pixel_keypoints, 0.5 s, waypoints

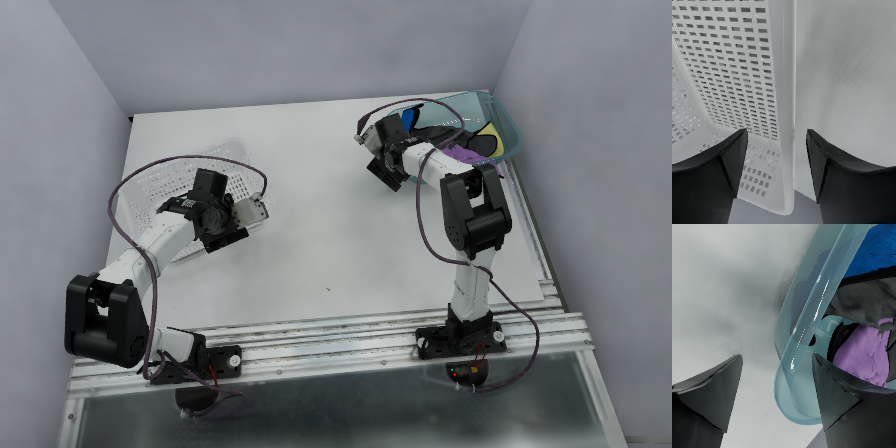R 186 -140 1122, 8 -7 99, 64 -76 -10, 65. L -299 16 1006, 1 8 100, 41 91 -7, 56. Camera 993, -2 -47 -89

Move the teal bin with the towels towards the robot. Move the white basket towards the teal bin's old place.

R574416501566424498571415504 L362508512380518513377507509
